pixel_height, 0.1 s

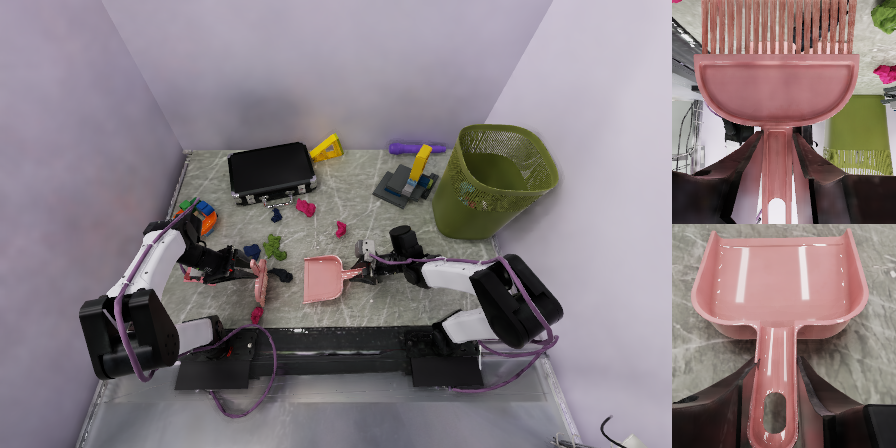R 67 804 311, -92 40 -1, -2 -2 100, 26. L -209 729 287, 59 81 -1, 2 0 100, 22. Camera 858, 2 86 52, 100 -2 0

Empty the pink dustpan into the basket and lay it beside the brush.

R352274053501500498474 L264266133505491499478
